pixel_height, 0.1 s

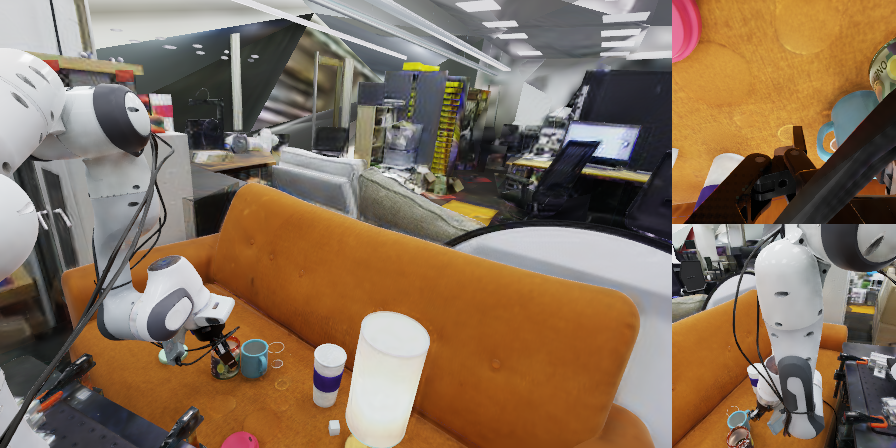R -246 670 718, 30 94 19, -56 1 83, 46. Camera 820, 2 34 94, 100 -7 0

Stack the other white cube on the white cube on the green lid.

R243366148503507496499
